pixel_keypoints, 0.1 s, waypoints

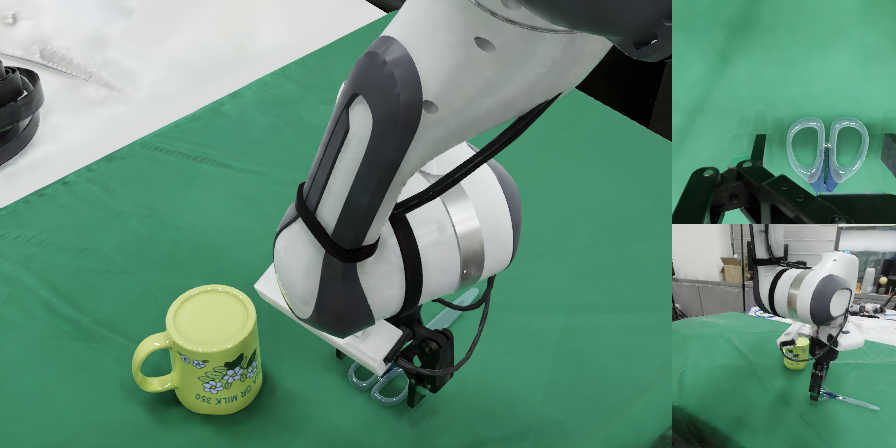R 43 148 1002, 0 75 67, -75 -44 50, 85. Camera 813, 0 -73 -69

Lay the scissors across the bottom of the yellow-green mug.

R545607510583773513504693510
